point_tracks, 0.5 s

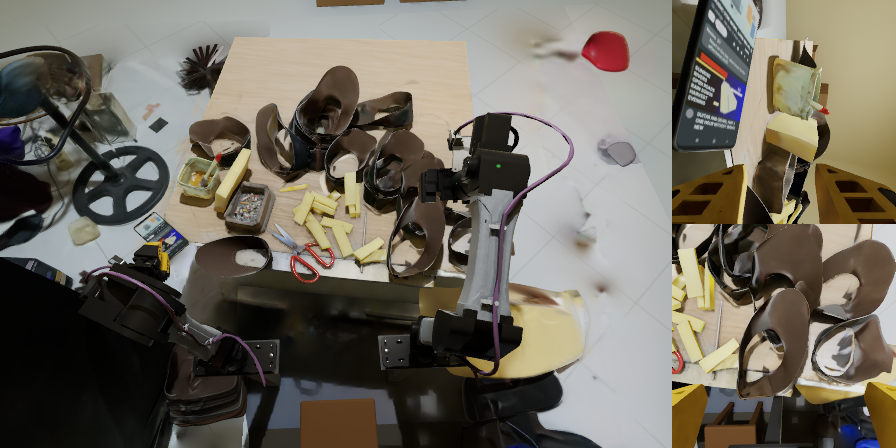R 242 -72 785, -1 1 100, 100 -2 1, 93. L -459 70 973, 10 -73 67, -1 -68 -74, 37. Camera 963, -2 -47 -88
0: (472.6, 182.7, 0.665)
1: (424.5, 190.1, 0.785)
2: (478.1, 189.2, 0.786)
10: (139.0, 290.3, 0.892)
11: (155.9, 244.0, 0.952)
12: (163.6, 257.6, 0.994)

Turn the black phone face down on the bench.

10: (138.7, 290.8, 0.892)
11: (156.1, 244.2, 0.949)
12: (164.0, 257.2, 0.991)
